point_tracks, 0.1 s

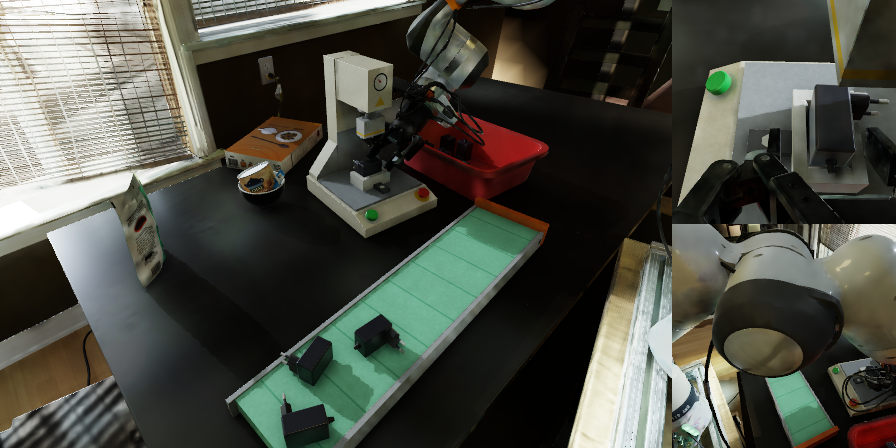R 104 -150 935, -61 79 5, -57 -47 67, 63. Camera 535, -4 -81 -59
0: (409.3, 122.3, 0.929)
1: (390.2, 168.6, 0.907)
2: (368.3, 156.1, 0.962)

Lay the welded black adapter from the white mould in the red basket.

0: (407.0, 121.4, 0.929)
1: (386.8, 167.4, 0.907)
2: (366.1, 155.1, 0.964)
